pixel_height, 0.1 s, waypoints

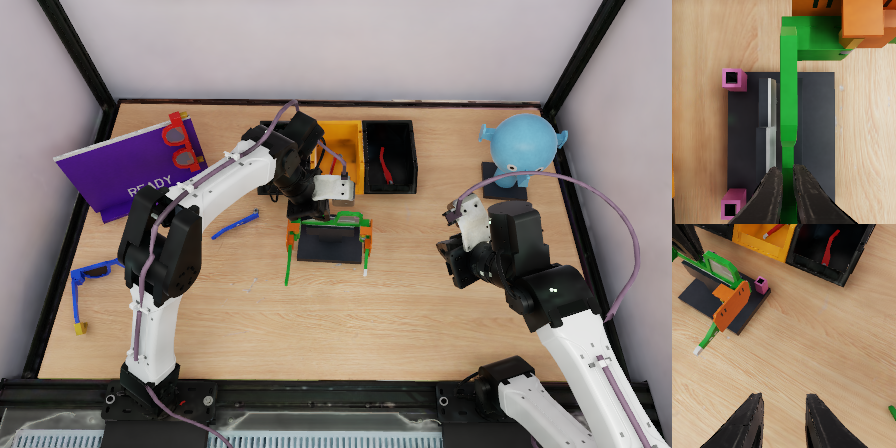R 202 741 386, -35 70 62, 87 -1 49, 22. L -12 848 508, 45 89 -3, -5 -1 -100, 7. Camera 964, 1 87 50, 100 -1 0

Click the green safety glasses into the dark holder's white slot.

R449245223500500500499 L325213118501500499493
